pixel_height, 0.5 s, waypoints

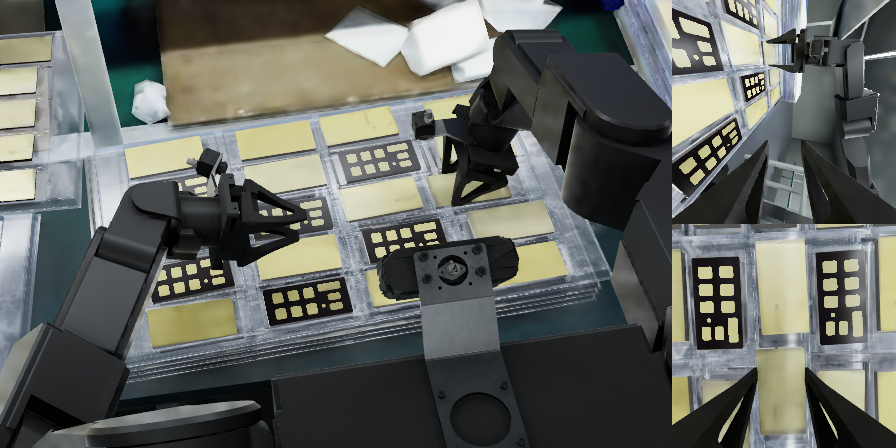R 153 1137 976, -38 92 -8, -17 2 99, 53. L -52 1041 830, 95 26 16, 26 -97 5, 36. Camera 1170, 0 78 62, 100 0 0

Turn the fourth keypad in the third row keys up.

R436173075500501505493 L293225128500500500501
